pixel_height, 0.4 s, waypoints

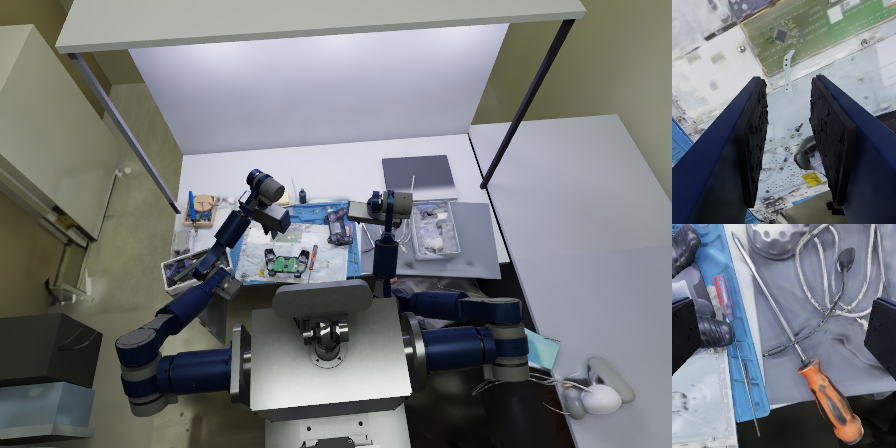R 105 1098 645, 7 93 36, 98 0 -18, 86. L -236 1180 655, -1 100 -1, 88 1 -48, 21. Camera 1258, -1 86 50, 100 1 0

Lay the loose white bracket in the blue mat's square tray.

R374222161 L274242014500501500499
